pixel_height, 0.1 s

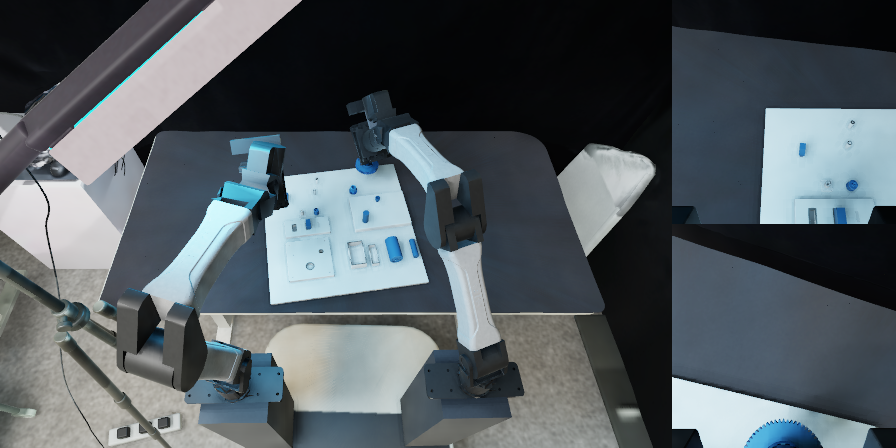R 84 833 751, -23 78 58, 93 0 37, 30. L -147 724 542, -11 64 76, 99 -1 15, 31. Camera 917, 0 84 55, 100 0 0

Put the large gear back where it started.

R370168055498504500470 L286200177504496501499
